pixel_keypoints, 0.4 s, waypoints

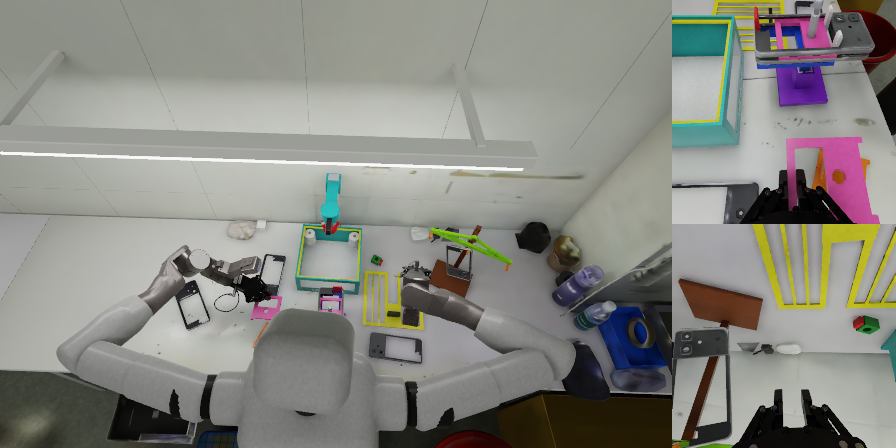R 266 146 1193, 25 -11 96, -96 -15 23, 19. L -219 232 1177, 72 49 50, -11 78 -61, 9. Camera 1235, 1 -57 -82

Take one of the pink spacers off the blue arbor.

R552585479556588485547586481 L374602540406625545407618539
